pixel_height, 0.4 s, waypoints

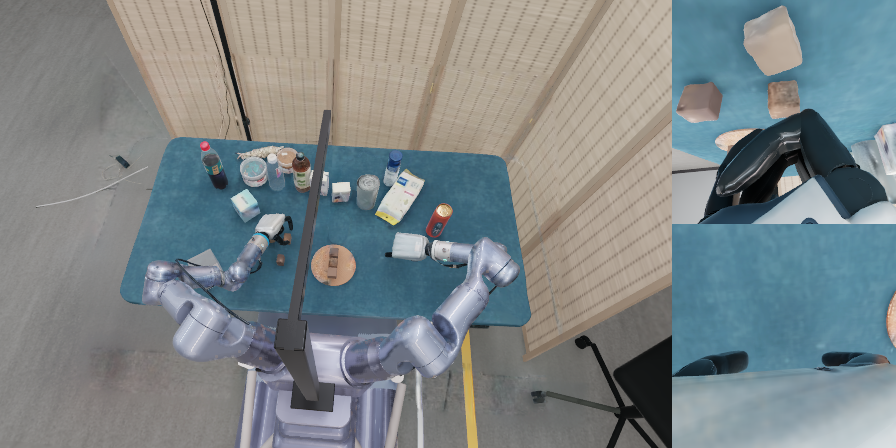R 235 1188 518, 0 100 0, -99 0 15, 62, tips -13 89 124, -24 140 140, -27 79 87, -39 82 70, -56 79 65. L -146 1241 619, 62 79 -6, 18 -7 98, 42, tips 9 94 117, 28 132 139, 30 80 88, 41 82 68, 57 79 64. Camera 1295, 1 88 47, 100 -2 0

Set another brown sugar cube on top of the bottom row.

R402257107500500500505t500501499i500500500m500500500r500500500 L286234054490492492507t500501499i500500500
